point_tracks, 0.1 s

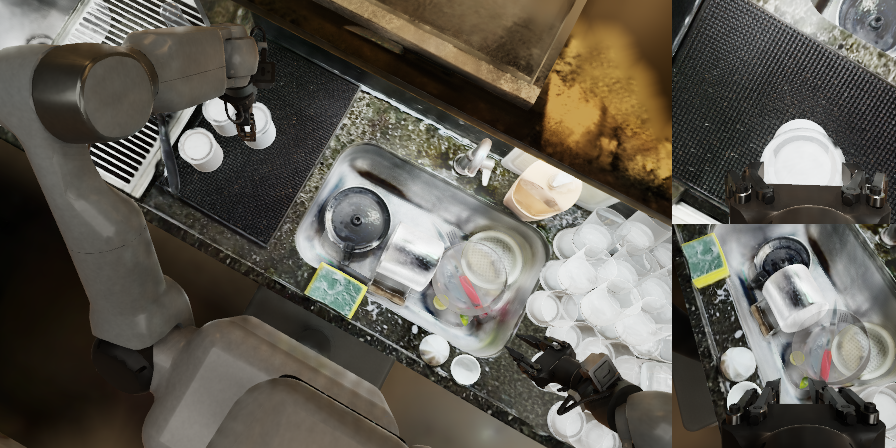R 351 235 912, -30 -12 95, 78 -61 16, 33. L -185 -226 1043, 0 16 99, 2 99 -16, 79. Camera 1103, 0 -16 -99
0: (560.9, 369.0, 0.798)
1: (505.1, 352.3, 0.908)
2: (524.5, 334.7, 0.917)
10: (243.0, 100.6, 0.925)
11: (253.4, 144.5, 1.035)
12: (253.9, 102.5, 1.051)

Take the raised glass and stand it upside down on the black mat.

0: (573.7, 384.8, 0.819)
1: (524.1, 374.2, 0.933)
2: (542.4, 356.0, 0.941)
10: (243.0, 100.5, 0.925)
11: (253.4, 135.6, 1.038)
12: (253.7, 111.1, 1.048)
